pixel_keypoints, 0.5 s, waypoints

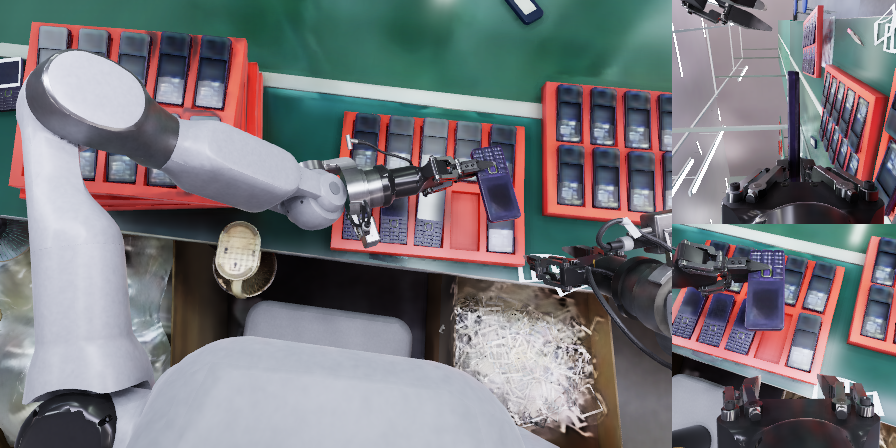R 319 46 718, -15 -14 98, 97 -19 12, 63. L 252 -96 789, 97 -19 12, -6 26 96, 11. Camera 942, 0 -25 -97

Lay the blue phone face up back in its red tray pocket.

R739480498663476499713460498 L582433500648417493653410507
